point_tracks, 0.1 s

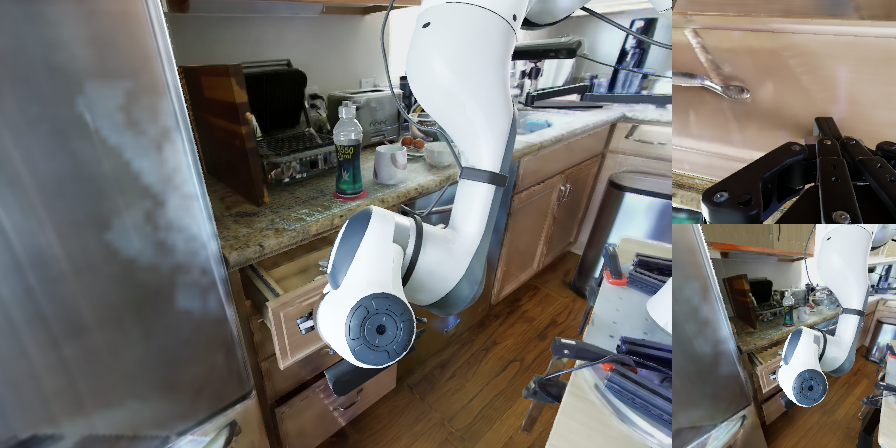R -19 163 643, -17 19 97, -89 39 -23, 0. Camera 340, -4 -89 -46
0: (336.8, 312.3, 0.527)
1: (330.9, 306.1, 0.645)
2: (321.4, 310.8, 0.640)

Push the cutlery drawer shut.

0: (318.8, 299.8, 0.566)
1: (314.4, 291.9, 0.685)
2: (305.1, 296.4, 0.680)
